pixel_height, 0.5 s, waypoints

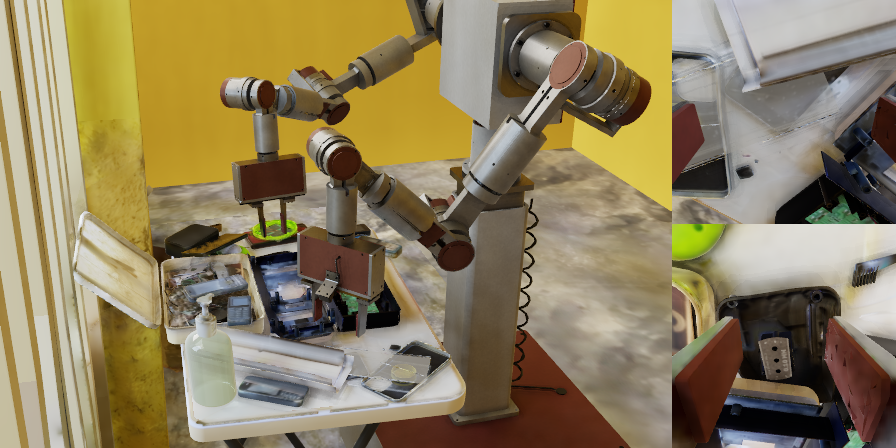R -138 789 1732, 5 99 -12, 92 0 39, 40. L 5 782 1326, -2 100 -1, -83 -1 55, 84. Camera 882, 0 41 91, 100 0 0

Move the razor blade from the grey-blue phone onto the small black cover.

R274212125500500500501 L339321100500500500500
